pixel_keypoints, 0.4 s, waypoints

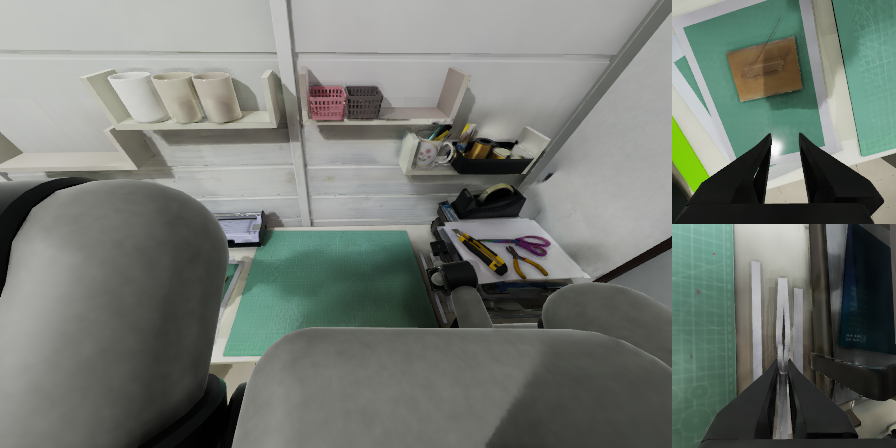R 348 179 693, 28 26 92, 95 -21 -23, 11. L -419 227 583, 6 50 86, 96 21 -19, 34. Base. Camera 646, 1 -70 -72

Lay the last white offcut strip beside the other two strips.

R613580503602582501609580504 L315608500359626499342616501
